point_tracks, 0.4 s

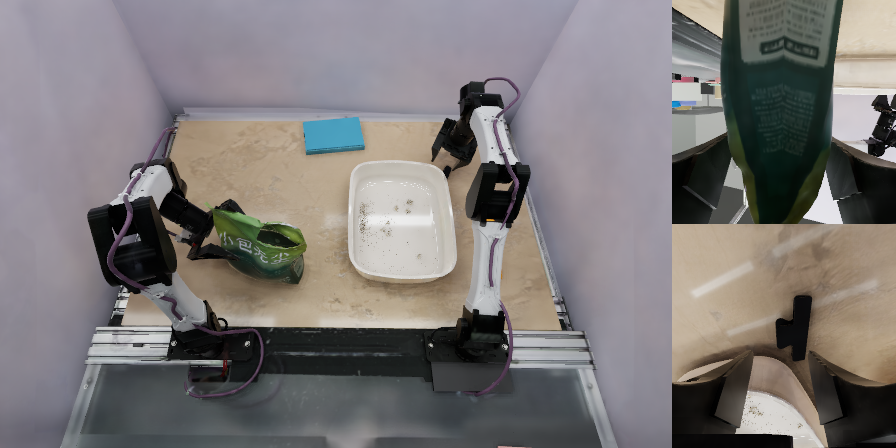R 322 -186 1092, -3 25 97, 89 44 -8, 60. L -222 39 864, 70 53 48, 26 -82 51, 88. Camera 929, 0 -49 -87
0: (459.4, 142.3, 0.976)
1: (432.6, 155.2, 1.095)
2: (457.4, 166.8, 1.089)
10: (195.7, 213.0, 0.807)
11: (250.0, 221.9, 0.892)
12: (231.7, 260.8, 0.837)

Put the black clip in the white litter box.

0: (457.1, 146.9, 0.995)
1: (431.4, 160.8, 1.114)
2: (456.1, 172.2, 1.105)
